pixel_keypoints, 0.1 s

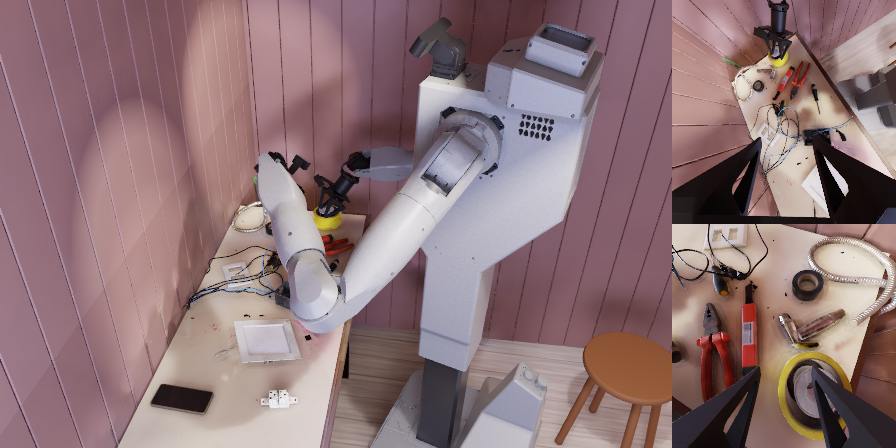R -41 -49 2289, -58 76 29, -28 -52 80, 59. L -141 -73 1840, 12 34 93, 77 56 -30, 63. Base. Camera 1335, 0 -83 -56

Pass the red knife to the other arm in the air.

R505447492489495494483481490 L446447505465483504446460504 B500500500
